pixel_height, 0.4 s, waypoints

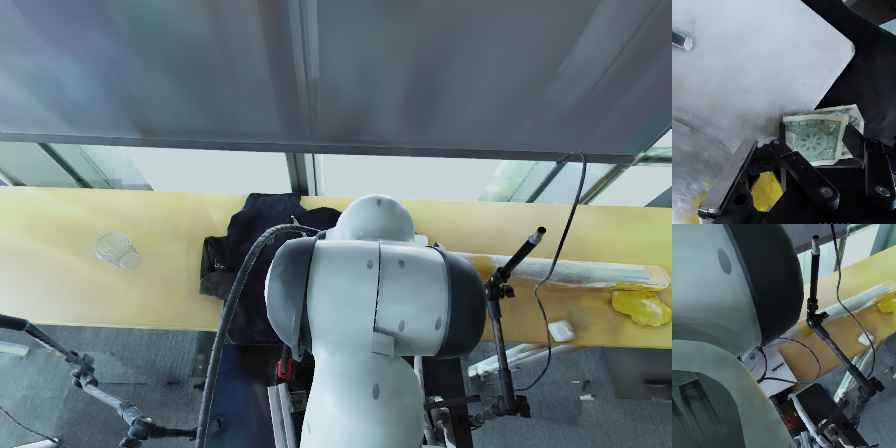R 60 993 349, -4 99 -10, -86 -9 -50, 64. Camera 1029, 0 87 50, 100 0 0

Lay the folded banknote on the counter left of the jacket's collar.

R358285080500500500482
